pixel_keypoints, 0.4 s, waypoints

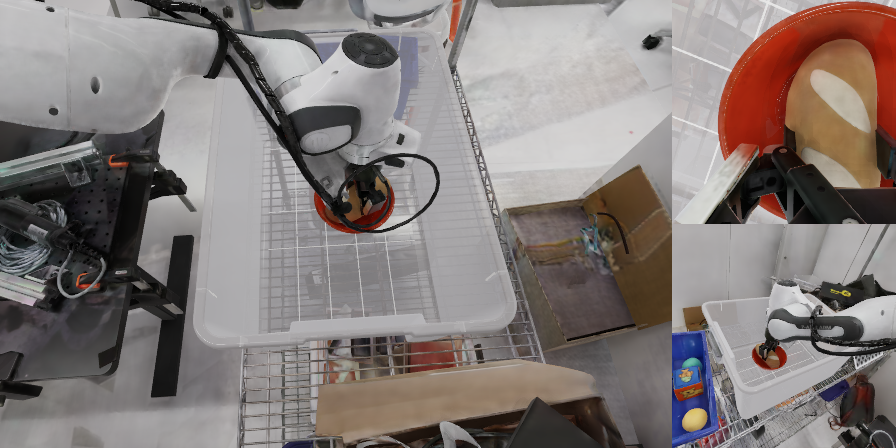R 44 -50 761, 1 47 88, -45 -79 42, 56. Camera 708, 0 -45 -89

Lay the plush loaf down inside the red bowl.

R524409504532490498510437509
